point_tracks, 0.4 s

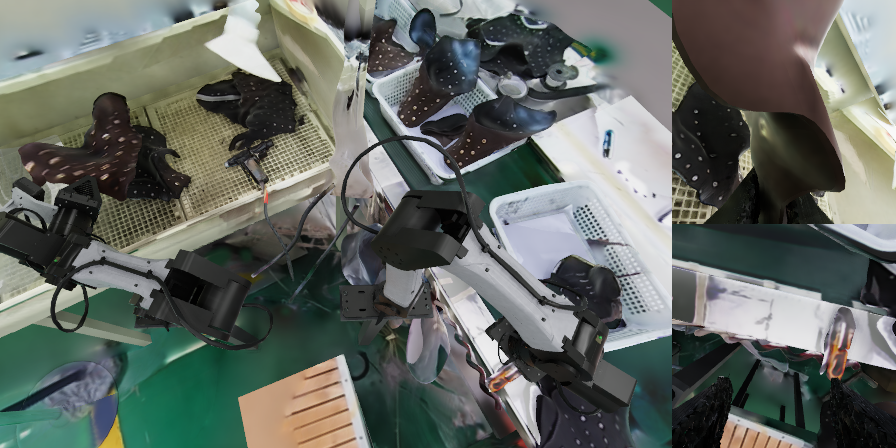R 336 225 677, 18 23 96, 60 75 -29, 60. L -493 -81 702, -11 -80 59, 59 -53 -61, 16. Camera 880, 0 -42 -91
0: (532.5, 347.8, 0.563)
1: (495.5, 323.8, 0.689)
2: (526.4, 358.9, 0.666)
10: (68.1, 232.1, 0.631)
11: (90.4, 177.9, 0.692)
12: (87.4, 188.7, 0.713)

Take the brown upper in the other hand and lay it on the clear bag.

0: (533.0, 374.2, 0.568)
1: (495.5, 349.3, 0.695)
2: (523.3, 387.6, 0.668)
10: (49.6, 237.7, 0.640)
11: (65.9, 186.2, 0.704)
12: (65.7, 192.7, 0.716)
